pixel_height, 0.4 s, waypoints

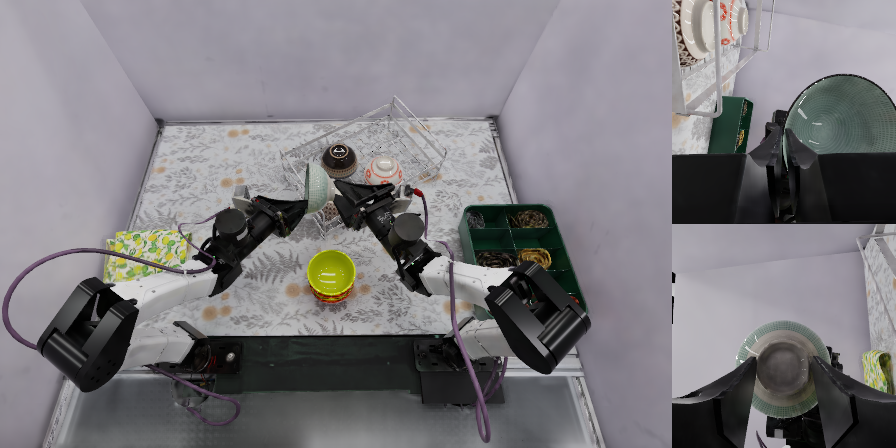R 2 639 437, -54 -8 84, -17 99 -1, 48. L -78 681 429, 61 11 78, -4 -98 17, 3. Camera 888, -1 88 48, 100 1 0

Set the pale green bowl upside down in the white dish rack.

R341190248500500500457 L304204208500500500531
